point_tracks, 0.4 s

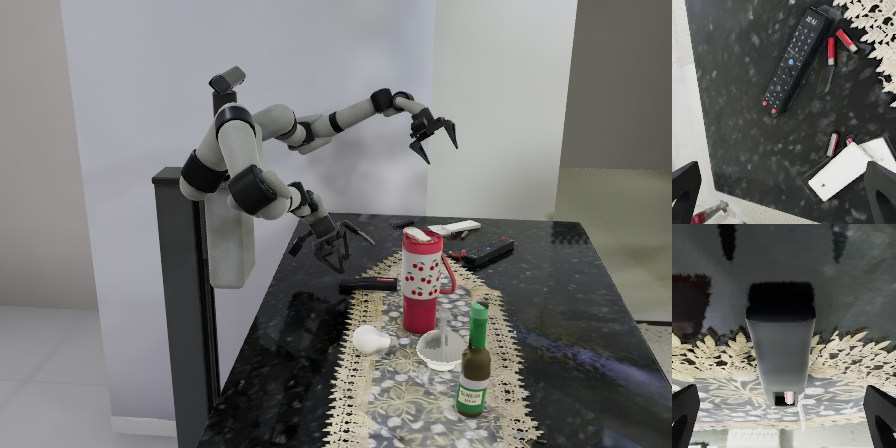R 17 99 1865, 48 85 23, 16 -34 93, 89. L 303 -204 2082, 46 89 -8, -81 45 38, 89. Camera 800, 0 -94 -34
0: (320.2, 223.0, 1.838)
1: (339.5, 270.9, 1.815)
2: (345.7, 254.6, 1.916)
10: (422.0, 116.7, 2.091)
11: (425.3, 162.4, 2.103)
12: (458.1, 143.8, 2.061)

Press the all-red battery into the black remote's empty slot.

0: (320.1, 223.0, 1.838)
1: (339.4, 271.0, 1.814)
2: (345.7, 254.6, 1.916)
10: (429.7, 137.3, 2.079)
11: (422.7, 182.7, 2.098)
12: (459.4, 172.3, 2.069)
